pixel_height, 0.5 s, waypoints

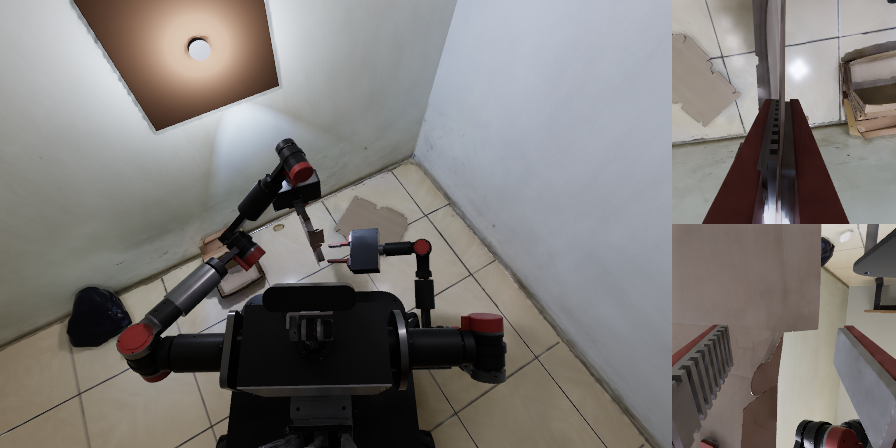R -16 1083 476, -96 27 4, -4 3 -100, 47. L -117 942 557, 0 100 1, -94 1 -34, 1. Camera 1490, 0 88 48, 100 0 0

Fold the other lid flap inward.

R337257380502512494501 L299211548500476500499
